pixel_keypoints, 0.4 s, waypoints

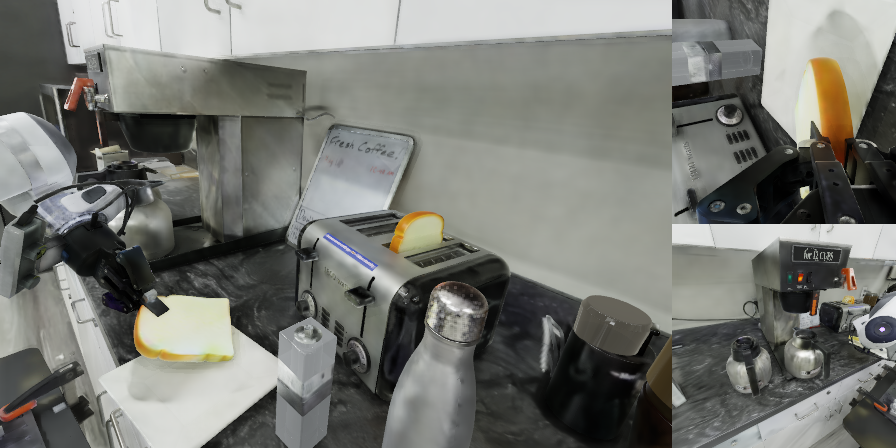R -270 131 494, 74 67 -10, -55 68 49, 12. Camera 387, 9 -93 -35

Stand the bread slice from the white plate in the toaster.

R255480440312561444308573433
